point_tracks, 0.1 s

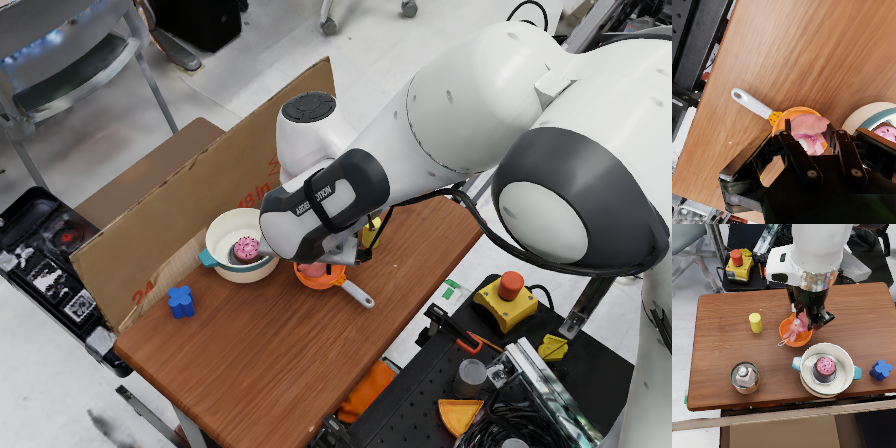R -35 67 1081, 0 62 78, -99 -11 8, 45. Camera 954, 0 -61 -79
0: (313.1, 219.1, 0.987)
1: (334.3, 267.4, 1.078)
2: (295.4, 262.9, 1.083)

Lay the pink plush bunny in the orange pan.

0: (312.9, 223.7, 0.992)
1: (322.3, 268.9, 1.087)
2: (307.7, 267.4, 1.088)
